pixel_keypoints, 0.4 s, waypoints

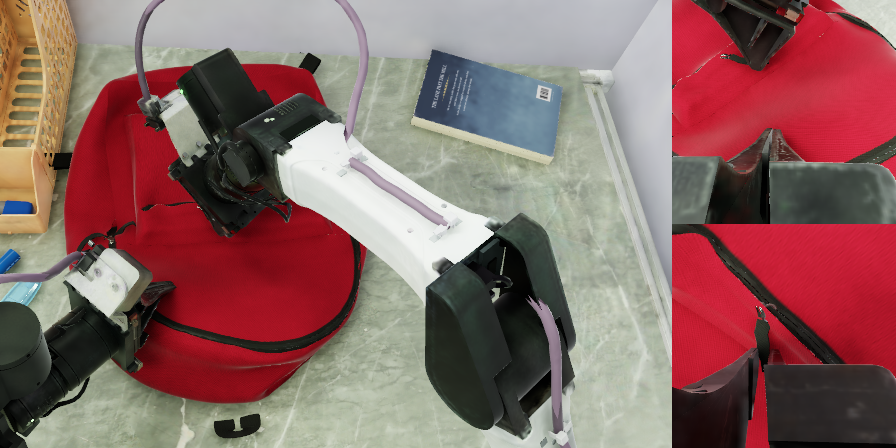R -136 -4 794, -48 19 85, 61 -63 48, 8. L -181 70 710, 58 -56 59, 78 58 -22, 0. Camera 760, 12 -50 -86

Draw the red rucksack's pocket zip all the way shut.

R482416514441481517450464512 L236733512333635524319619524
